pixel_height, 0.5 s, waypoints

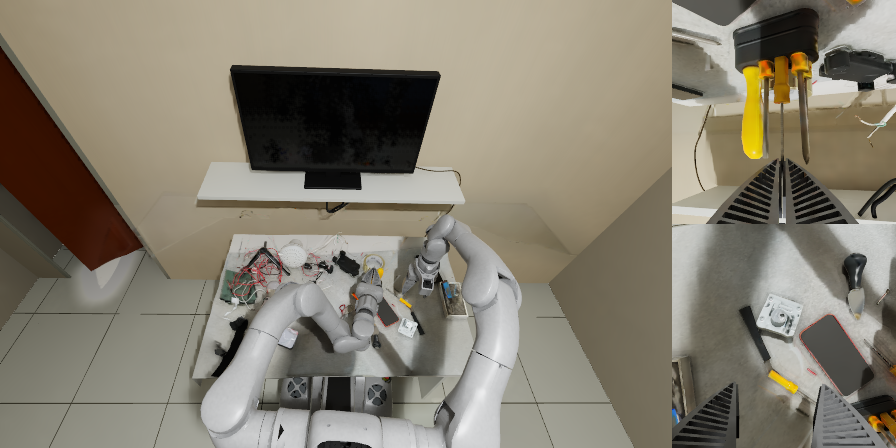R 344 1085 603, 0 100 0, -99 0 15, 74. L 192 1092 705, 23 28 93, -97 -2 25, 2. Camera 1247, 2 75 66, 100 -3 0

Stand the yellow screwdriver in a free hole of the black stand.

R414293162500500500501 L372275137506500496498
